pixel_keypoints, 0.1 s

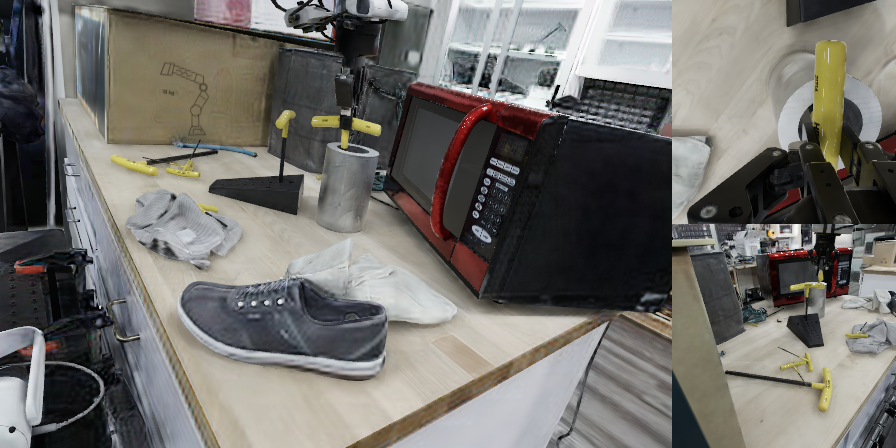R 21 -186 738, -11 88 46, 29 -41 86, 21. Camera 306, 17 -91 -37

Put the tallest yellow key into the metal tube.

R520242501509350510513346491
